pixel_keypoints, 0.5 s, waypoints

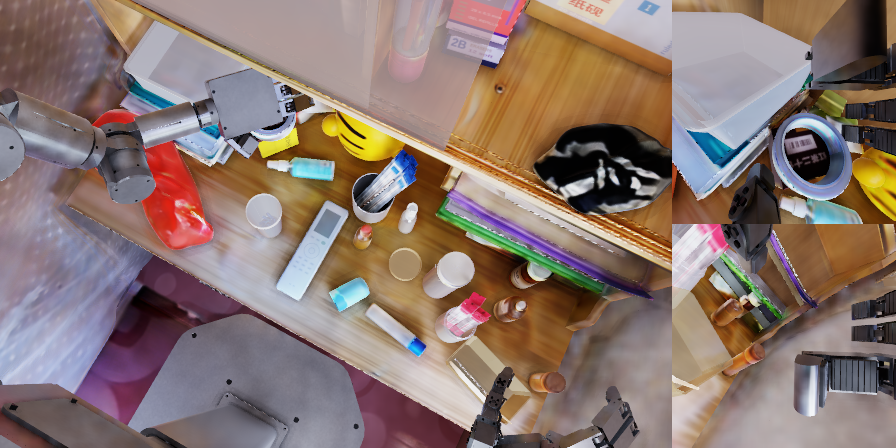R 314 254 842, 42 -70 58, -90 -23 37, 124, tips -60 -28 152, -103 -170 146, -78 -190 142, -6 -90 64. L -134 -212 1057, -23 -2 97, 69 -71 15, 108, tips -60 56 144, -85 176 130, -64 203 126, -11 105 33. Camera 1093, 0 -26 -97

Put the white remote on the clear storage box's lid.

R694868502m500500500 L462461425489435435414461429t500500500i500500500m500500500r500500499
